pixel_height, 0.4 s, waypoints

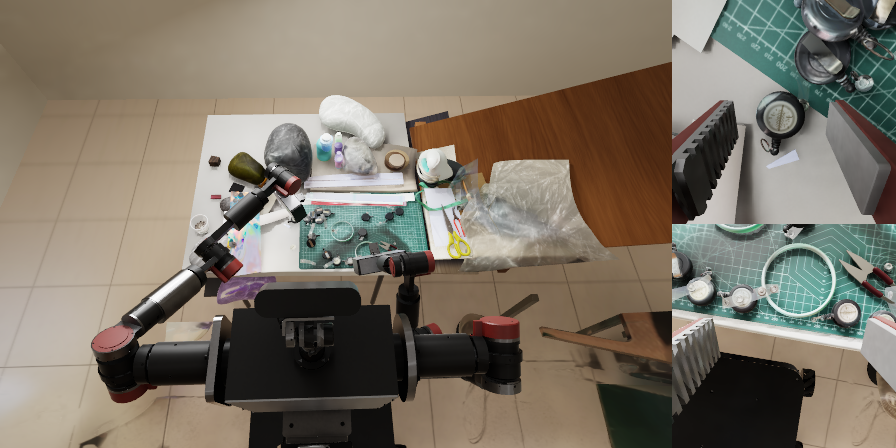R 130 1121 482, -9 89 44, 98 0 20, 70. L -123 1194 690, 14 98 10, 60 -1 -80, 44. Camera 1236, 1 88 48, 100 -2 0

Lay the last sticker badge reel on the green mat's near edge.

R372260115499500500499 L296217015501500500501
